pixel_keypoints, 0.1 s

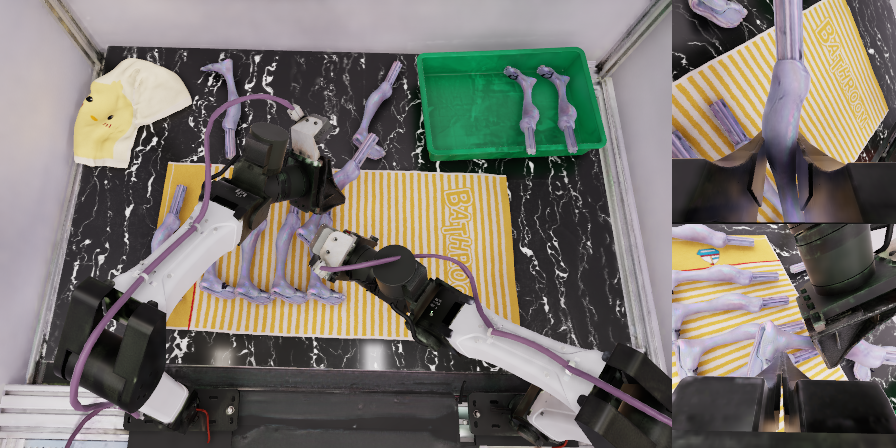R -21 18 785, -76 -48 44, 50 -86 -9, 0. L -2 -55 846, 73 -18 66, 68 36 -64, 25. Camera 911, 1 -31 -95

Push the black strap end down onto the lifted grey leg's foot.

R552564502491517502497502502 L446469500502456509496451490
